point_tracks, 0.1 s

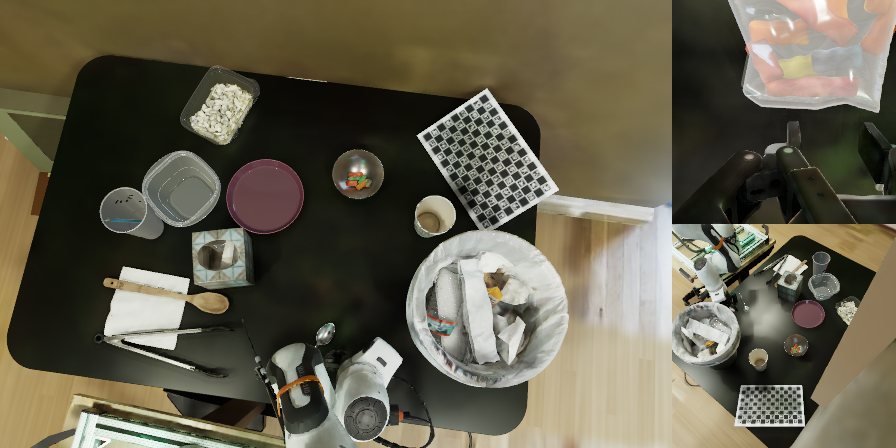R 41 285 1122, -2 -6 100, -100 2 -2, 43. Camera 1188, 0 -22 -98
0: (357.5, 369.6, 1.002)
1: (368.4, 350.6, 1.122)
2: (340.3, 351.3, 1.122)

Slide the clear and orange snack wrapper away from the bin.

0: (359.4, 370.1, 1.012)
1: (371.2, 351.3, 1.131)
2: (343.1, 351.5, 1.132)
